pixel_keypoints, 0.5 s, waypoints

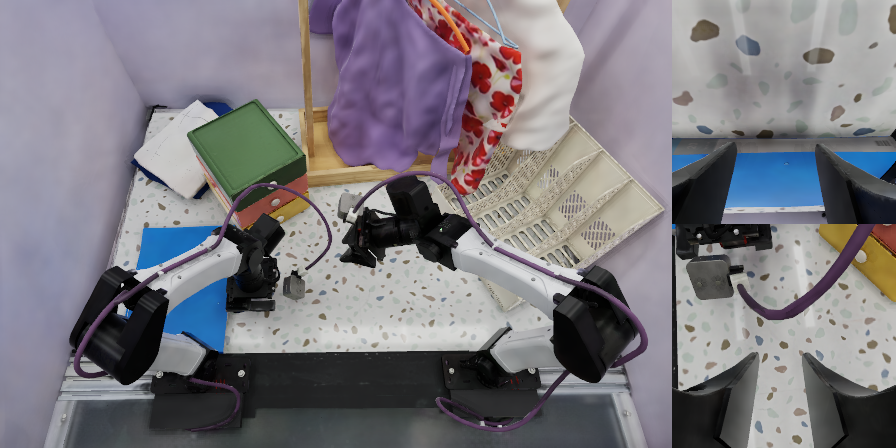R 15 50 889, -87 15 46, 11 -87 49, 38. L -213 161 972, -2 49 87, 3 87 -49, 65. Camera 973, 1 -48 -88

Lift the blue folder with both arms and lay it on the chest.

R562524499506556498509514501 L398581523406640521409583522
